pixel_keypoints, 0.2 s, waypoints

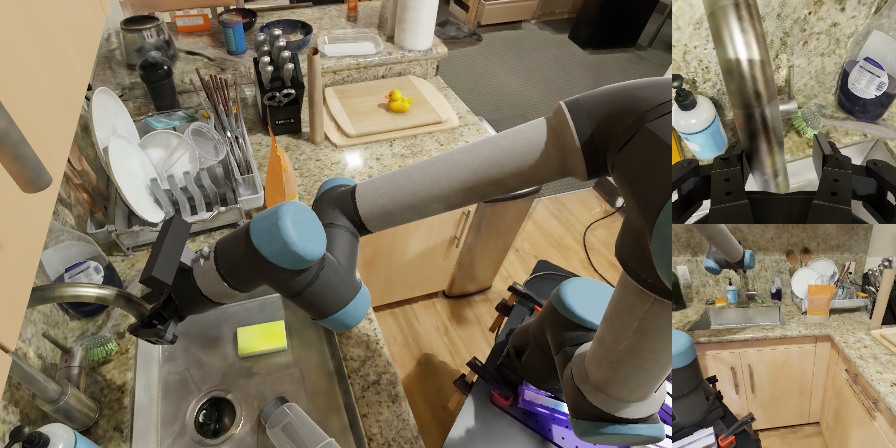R -270 125 578, -79 40 46, 2 -74 68, 42. Camera 754, 0 -68 -74

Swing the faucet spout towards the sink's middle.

R365587503305656506319603500
